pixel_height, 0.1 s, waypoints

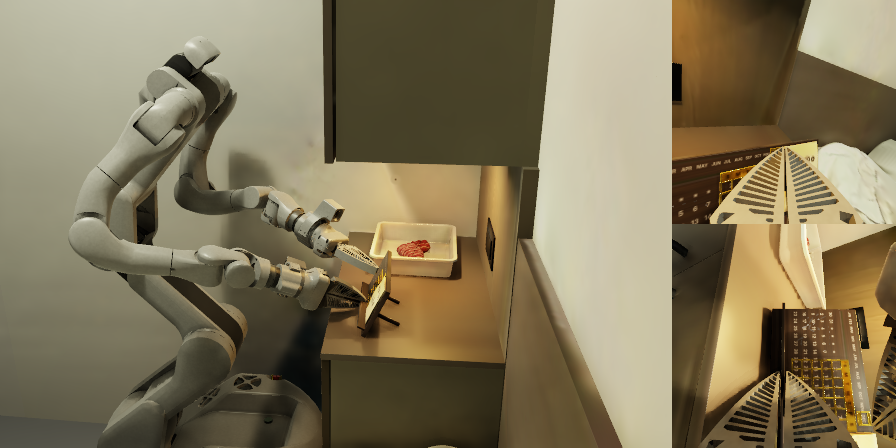R 63 793 1606, 88 40 28, 42 -91 -3, 5. L 90 689 1567, 74 26 -63, -58 -25 -78, 0. Camera 822, 0 34 94, 100 0 0

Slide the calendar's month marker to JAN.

R361300029500500500495 L379272128500500500500
